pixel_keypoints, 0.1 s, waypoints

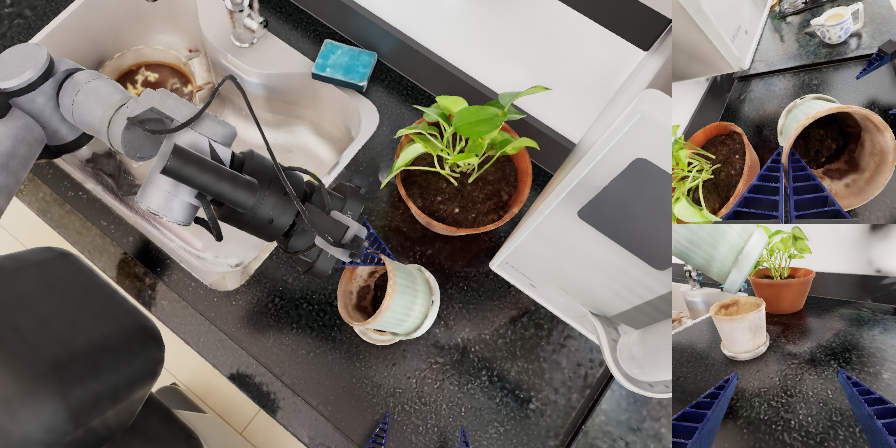R 124 281 840, 21 -84 50, 98 20 -8, 102. L 66 45 772, 82 41 40, -46 89 2, 6. Camera 971, 0 -33 -94

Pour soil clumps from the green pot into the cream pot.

R575898500545784500634815500 L499506567579569519586549516
